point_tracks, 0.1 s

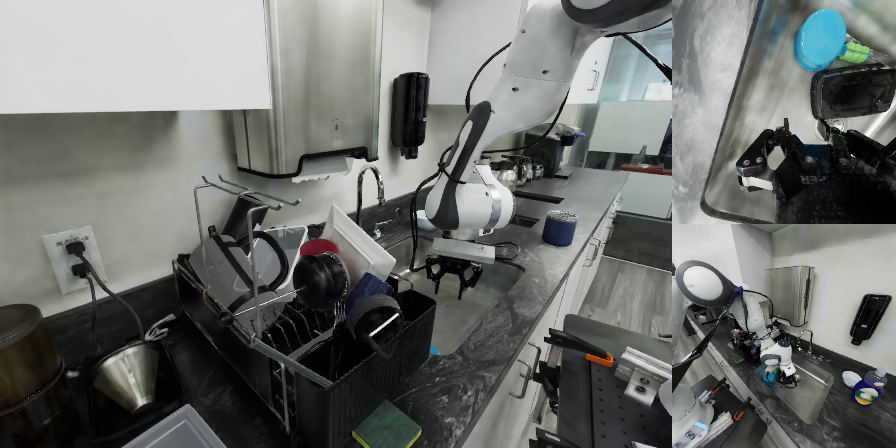R 301 184 868, -4 94 35, -94 -15 31, 55. Camera 464, 0 -94 -35
0: (455.4, 252.1, 0.826)
1: (462.9, 295.6, 0.856)
2: (433.7, 289.7, 0.879)

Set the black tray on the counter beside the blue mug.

0: (453.3, 269.1, 0.823)
1: (460.2, 311.6, 0.856)
2: (431.2, 305.6, 0.876)
